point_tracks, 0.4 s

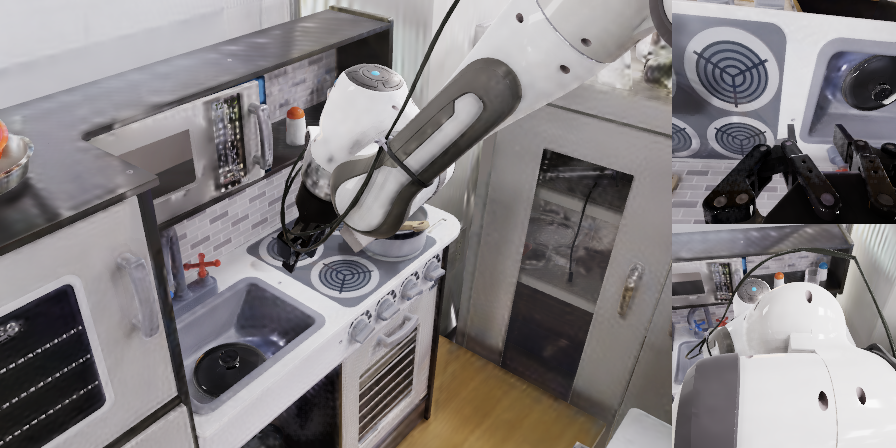R -57 51 988, -29 66 69, -59 44 -68, 44. Camera 737, -1 -84 -54
0: (321.1, 204.2, 0.905)
1: (312.2, 247.6, 1.009)
2: (286.4, 267.0, 0.966)

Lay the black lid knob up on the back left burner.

0: (300.8, 231.6, 0.878)
1: (284.0, 266.8, 0.985)
2: (257.2, 290.8, 0.936)
